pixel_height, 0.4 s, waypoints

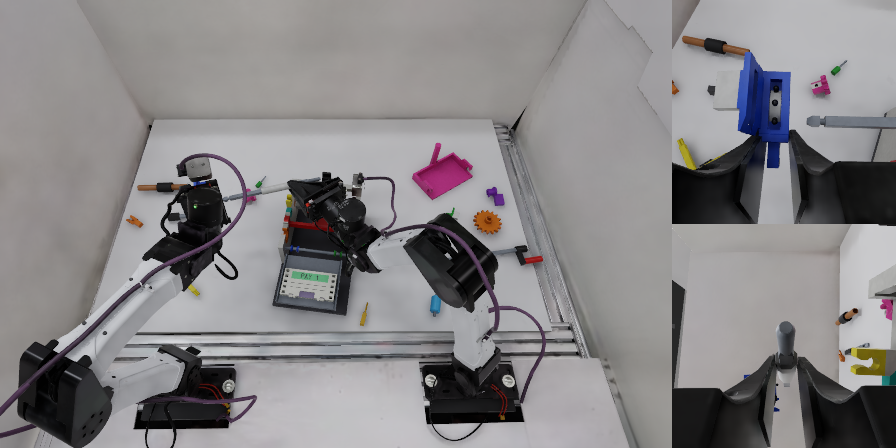R -96 759 574, -57 -3 82, 2 100 5, 16. L -281 733 508, -27 36 89, 96 2 28, 20. Camera 946, 0 85 53, 100 0 0

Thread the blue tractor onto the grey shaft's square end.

R297181210508501506484 L208203214500500500480
